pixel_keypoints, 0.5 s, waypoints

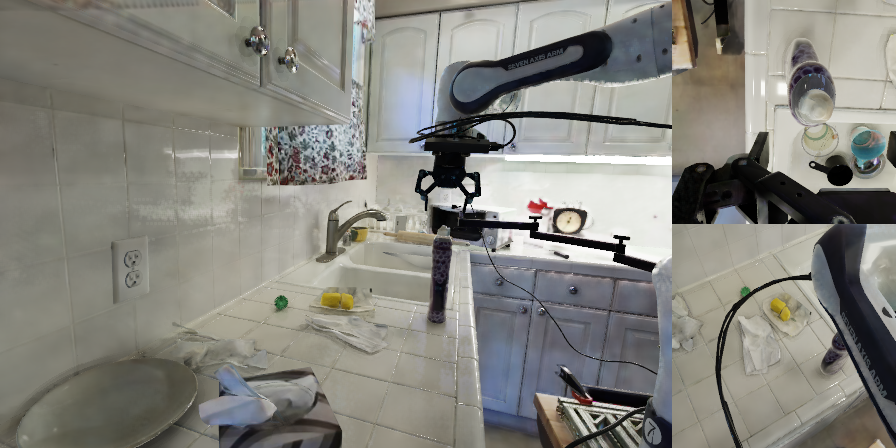R 270 -28 859, -4 98 17, -96 -9 28, 82. Camera 575, 3 -99 -16

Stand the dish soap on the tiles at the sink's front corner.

R614393488633469484588465488
